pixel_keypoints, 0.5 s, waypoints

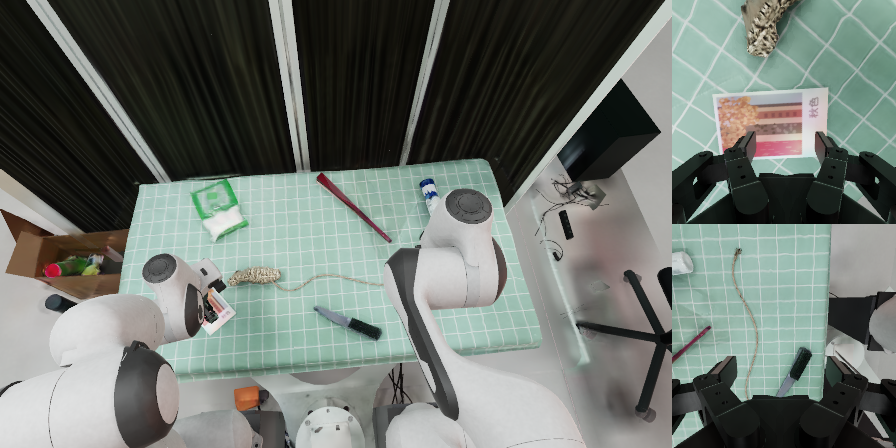R 202 112 912, 1 43 90, 8 90 -43, 85. L -357 227 1131, 0 42 91, 66 68 -32, 58. Camera 1179, 0 -42 -91

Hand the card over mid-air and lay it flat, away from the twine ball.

L359608516382641515363608515
